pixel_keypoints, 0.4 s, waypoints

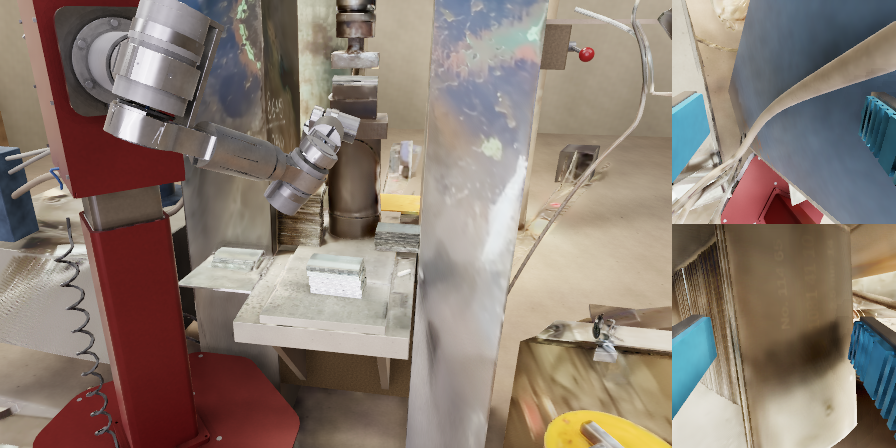R -93 -90 1286, -17 42 89, 22 -86 45, 67. L -444 -449 1324, 48 67 57, 84 -17 -51, 74. Camera 550, 0 -93 -37

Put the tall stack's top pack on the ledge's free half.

R470406505459468501468423506
